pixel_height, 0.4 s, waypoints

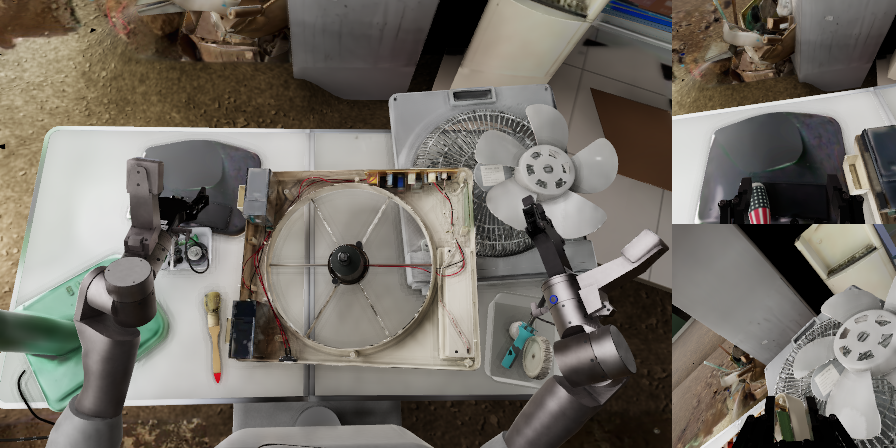R 360 728 260, -8 30 95, 72 68 -15, 28. L -255 810 313, 6 58 81, 99 4 -10, 70. Camera 979, 4 95 30, 100 -4 0

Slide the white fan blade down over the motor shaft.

R529227210490525546499
